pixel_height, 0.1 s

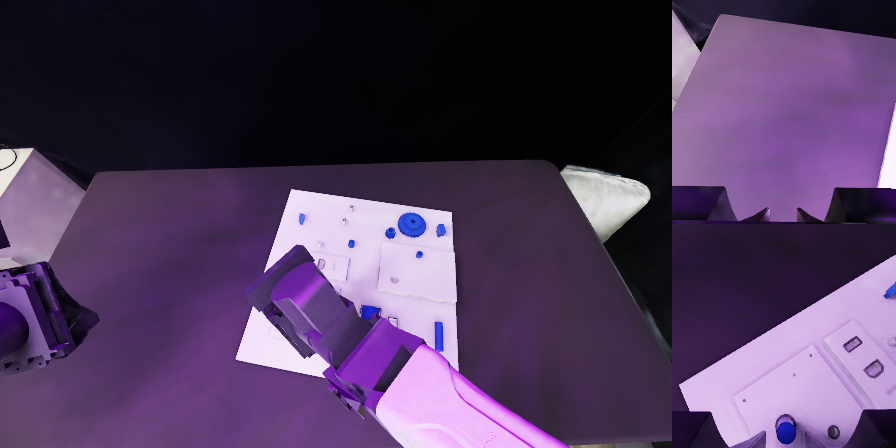R -52 500 112, -48 75 45, 68 0 73, 33. L -323 372 80, -15 75 64, 97 0 23, 24. Camera 554, 0 85 52, 100 0 0

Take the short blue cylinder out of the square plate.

R302317050501500501501 L080324181500500500501
